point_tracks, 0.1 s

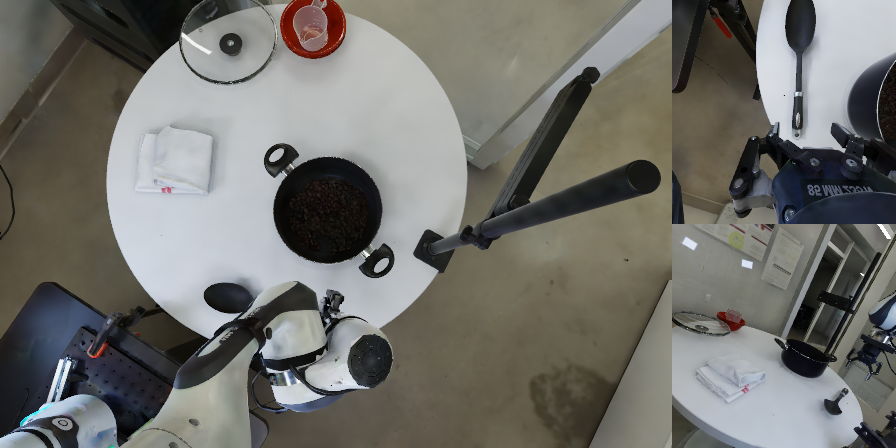R -34 210 903, -25 8 97, 23 -97 13, 87. Camera 1036, -1 -14 -99
0: (333.4, 332.1, 0.787)
1: (314.1, 347.7, 0.896)
2: (325.7, 297.6, 0.910)

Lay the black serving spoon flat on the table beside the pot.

done
